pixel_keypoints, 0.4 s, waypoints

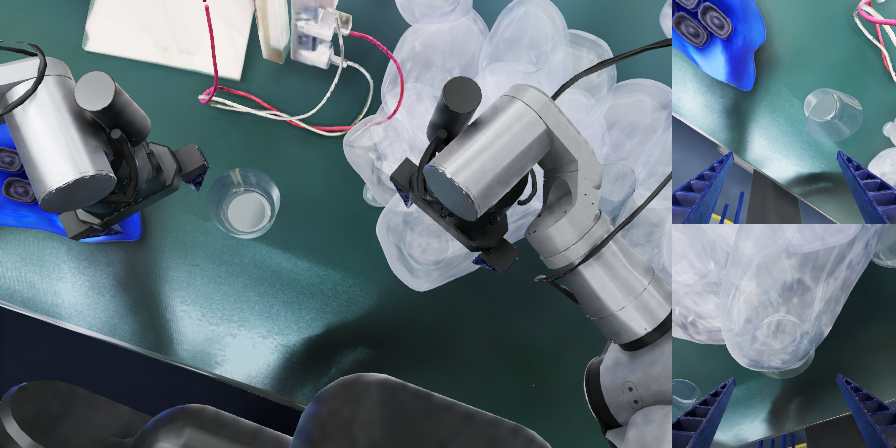R 132 7 996, 0 20 98, 75 65 -13, 103. L -213 -21 958, 8 16 98, 87 -49 1, 103. Camera 1108, 0 -20 -98

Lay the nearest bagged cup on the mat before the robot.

R609493570561476561633568562 L288442500368435500275512500
